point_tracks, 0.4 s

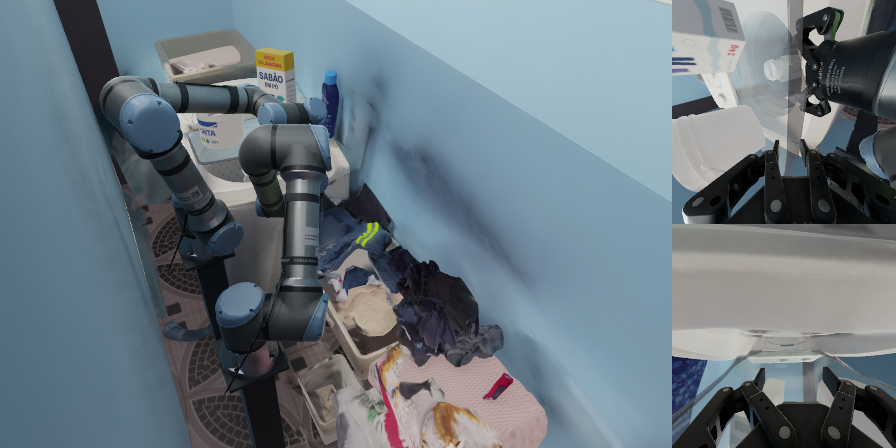R -213 -238 1779, -50 -33 80, -85 35 -39, 87. L -249 -245 1619, -62 27 74, 31 95 -8, 36. Camera 1306, 0 -75 -66
0: (292.0, 167.0, 1.683)
1: (290.9, 154.8, 1.799)
2: (264.7, 163.5, 1.758)
10: (280.6, 136.2, 1.531)
11: (263.8, 158.5, 1.617)
12: (258.8, 142.9, 1.621)

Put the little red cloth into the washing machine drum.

0: (322.5, 188.1, 1.553)
1: (319.5, 174.1, 1.670)
2: (291.8, 184.1, 1.629)
10: (280.6, 136.2, 1.531)
11: (263.8, 158.4, 1.617)
12: (258.9, 143.1, 1.621)
